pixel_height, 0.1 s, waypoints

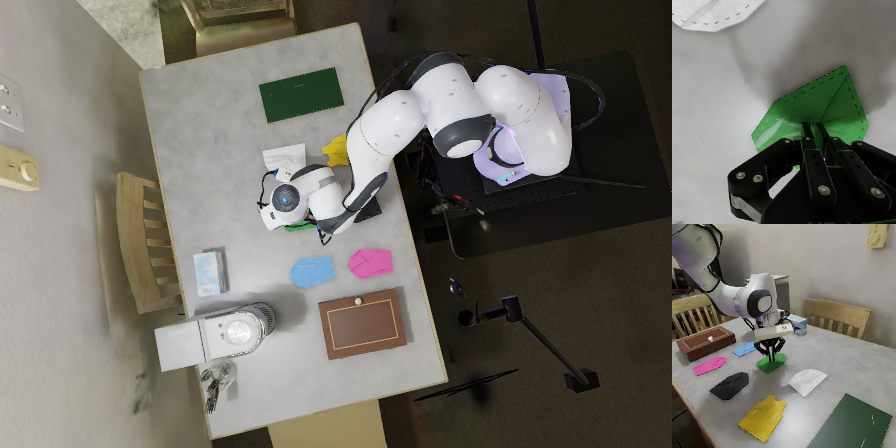R -118 1392 169, 0 100 0, 94 0 -33, 12. Camera 1414, 0 99 10, 100 0 0

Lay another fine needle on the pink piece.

R296207056499500500510
